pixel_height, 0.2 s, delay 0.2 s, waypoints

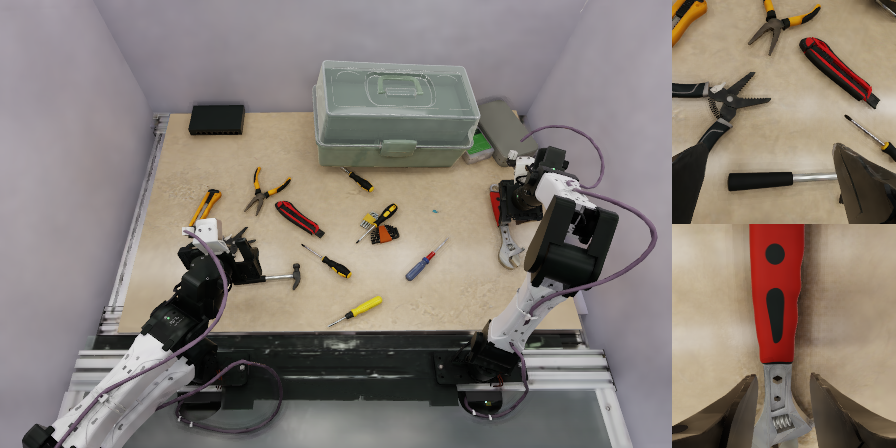R 455 924 527, 1 93 36, 100 -2 1, 37. L -226 831 385, 3 38 93, 98 -21 5, 92. Camera 972, 0 88 48, 100 0 0

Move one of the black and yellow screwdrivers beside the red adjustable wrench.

R507208107501512502507 L234253141
